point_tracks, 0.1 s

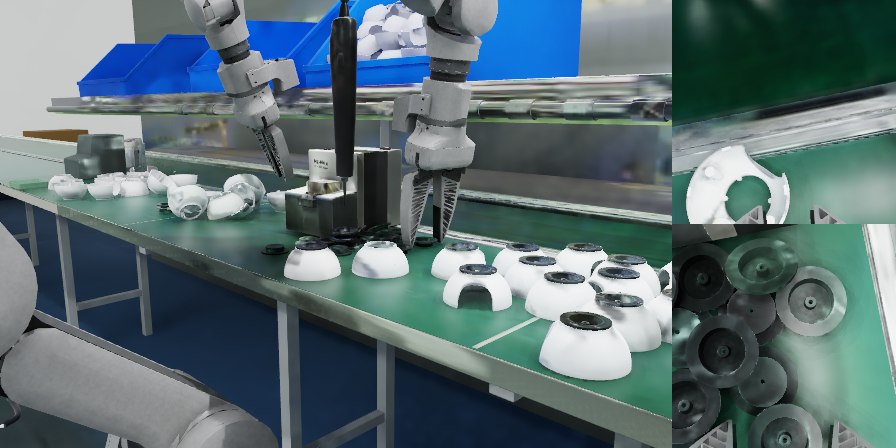R 138 17 933, -9 93 34, 84 -12 52, 51. L -105 -105 1190, 30 81 51, 55 30 -78, 23. Camera 224, -1 -98 -20
0: (435.3, 160.0, 0.891)
1: (406.6, 237.8, 0.914)
2: (441.3, 232.1, 0.951)
10: (261.6, 116.9, 1.128)
11: (288.6, 173.5, 1.173)
12: (278.3, 168.6, 1.206)

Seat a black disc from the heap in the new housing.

0: (436.2, 159.3, 0.891)
1: (409.3, 236.9, 0.915)
2: (440.8, 231.7, 0.949)
10: (261.6, 116.9, 1.128)
11: (288.7, 173.6, 1.173)
12: (278.2, 168.6, 1.207)
